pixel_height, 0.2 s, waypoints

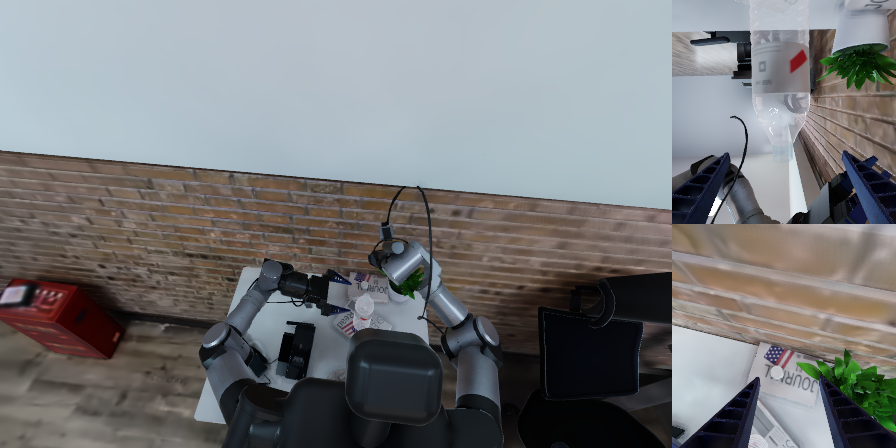R 188 967 682, -11 74 66, 99 0 17, 53. L 70 1027 551, 94 34 -7, 8 0 100, 100. Camera 1265, 2 76 65, 100 -3 0

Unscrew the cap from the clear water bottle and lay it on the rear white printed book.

R381257298500500500501 L348297241499500500501
